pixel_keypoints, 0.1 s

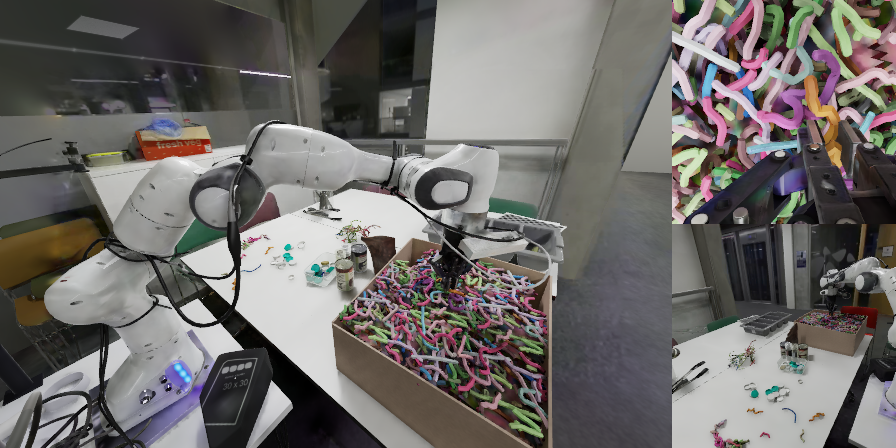R 292 156 607, 2 92 40, -97 12 -22, 16. Camera 641, -7 -91 -41

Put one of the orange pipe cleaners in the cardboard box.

R628532498624591497617594503
